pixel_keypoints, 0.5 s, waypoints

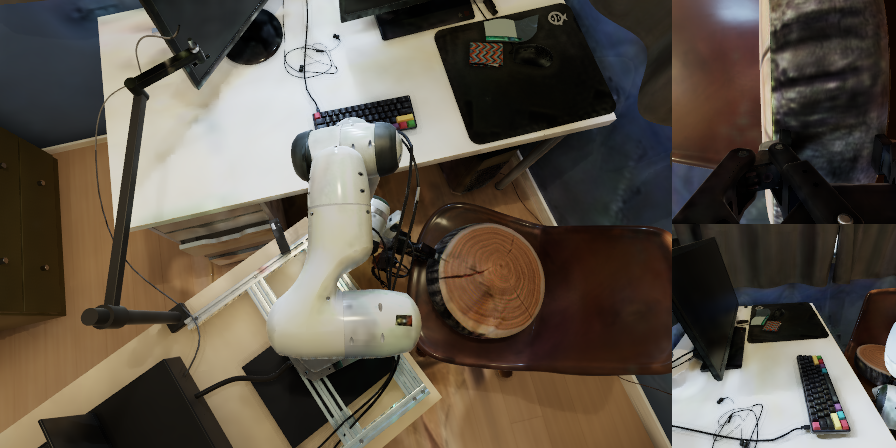R 324 116 1234, 90 42 11, -19 16 97, 54. Camera 1046, -3 -24 -97

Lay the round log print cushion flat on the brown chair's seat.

R569534511602557528597558498
